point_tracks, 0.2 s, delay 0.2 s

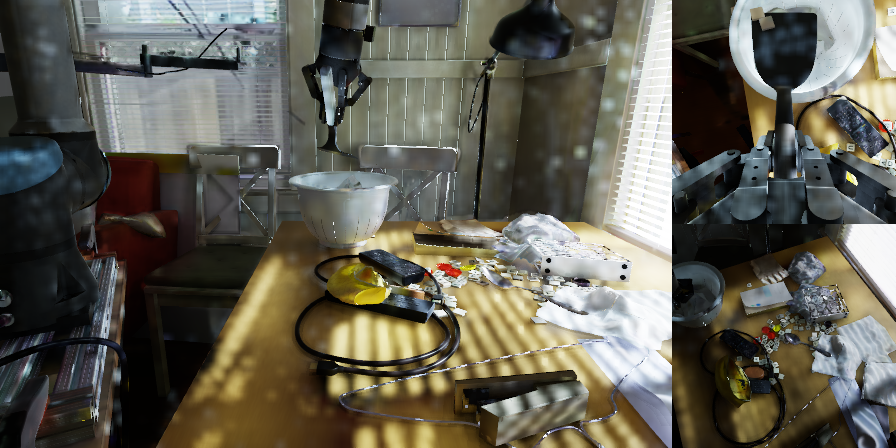R -8 -211 797, -14 84 52, 96 24 -13, 18. Camera 322, 0 -96 -27
0: (340.9, 47.5, 0.734)
1: (322.3, 112.0, 0.799)
2: (341.1, 116.1, 0.794)

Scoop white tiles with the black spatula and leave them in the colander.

0: (321.7, 44.5, 0.824)
1: (310.3, 106.2, 0.861)
2: (318.7, 107.4, 0.853)
